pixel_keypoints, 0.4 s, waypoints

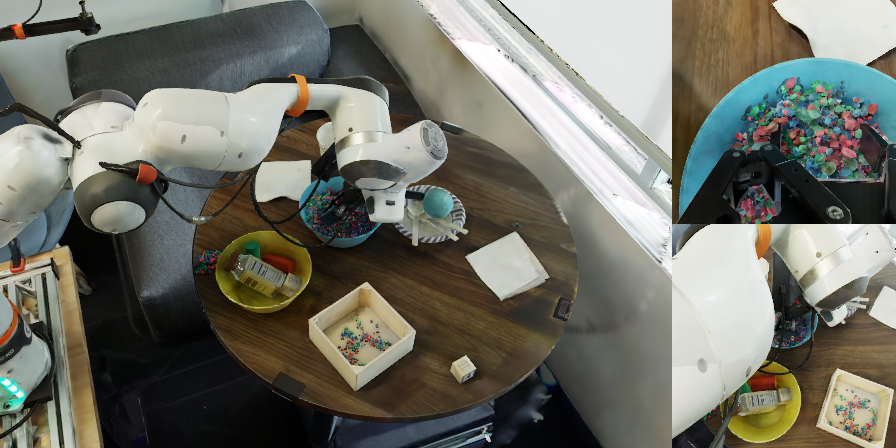R -14 -31 1303, -51 31 80, 50 -65 57, 68. Camera 1010, 0 -64 -76

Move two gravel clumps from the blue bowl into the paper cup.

R516439499489513498512469501
